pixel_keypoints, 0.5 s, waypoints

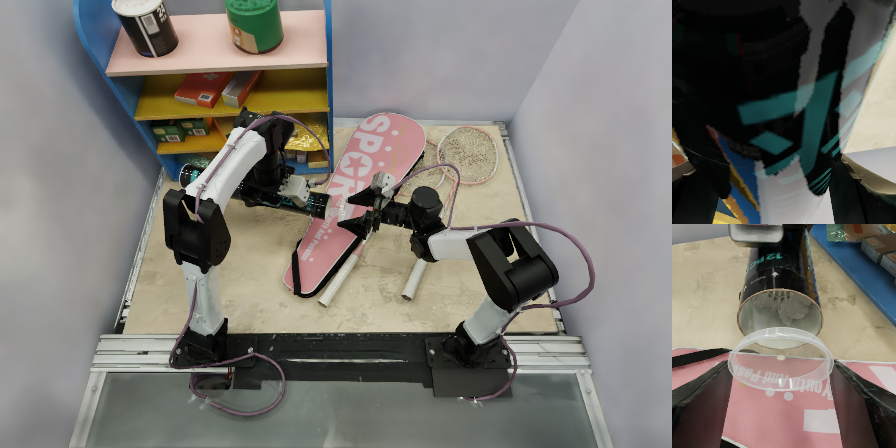R 25 -32 919, -97 -23 13, 26 -84 48, 66. L -204 -79 960, -9 48 87, -26 83 -49, 66. Camera 954, 0 -49 -87

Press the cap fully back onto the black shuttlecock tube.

R548494503498489517504467495 L417412500419465510425445490
